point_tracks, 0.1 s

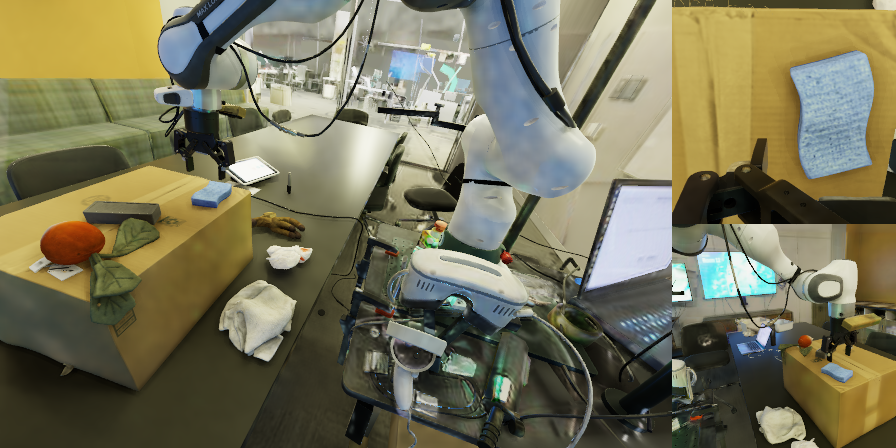R -342 -128 685, -17 84 51, 96 26 -11, 85. Camera 625, 15 -84 -52
0: (202.5, 128.6, 0.624)
1: (188.6, 170.7, 0.690)
2: (224.5, 180.2, 0.679)

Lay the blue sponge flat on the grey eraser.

0: (208.8, 128.0, 0.629)
1: (195.5, 170.4, 0.696)
2: (232.0, 178.6, 0.687)
